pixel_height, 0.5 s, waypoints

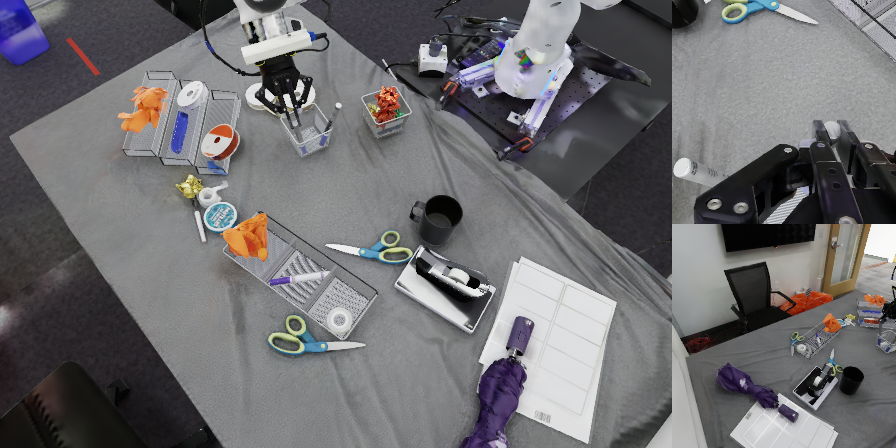R -96 781 654, 26 77 -59, -95 11 -28, 14. Camera 950, 0 89 45, 100 0 0

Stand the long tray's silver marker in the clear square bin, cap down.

R294122169500500500524
